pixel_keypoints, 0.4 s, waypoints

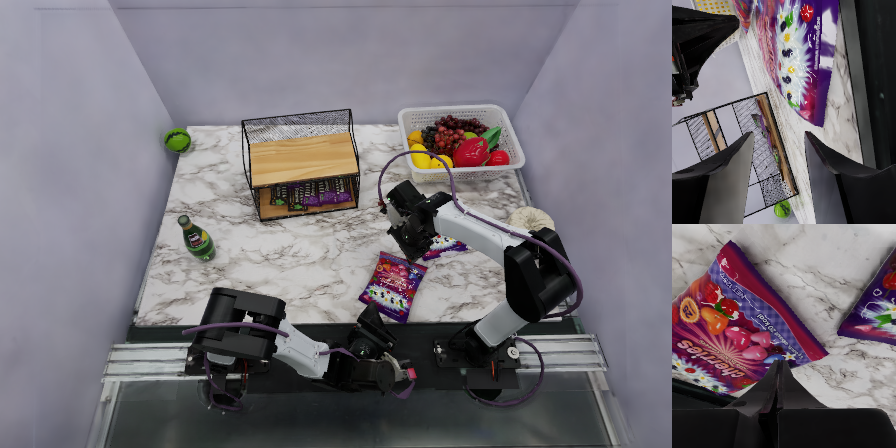R 195 92 981, -10 38 92, 84 -47 28, 0. L 87 217 906, 52 -47 71, -23 72 65, 41. Camera 954, 0 -51 -86

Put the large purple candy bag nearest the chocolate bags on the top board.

R587530500 L515687500536648502544623498
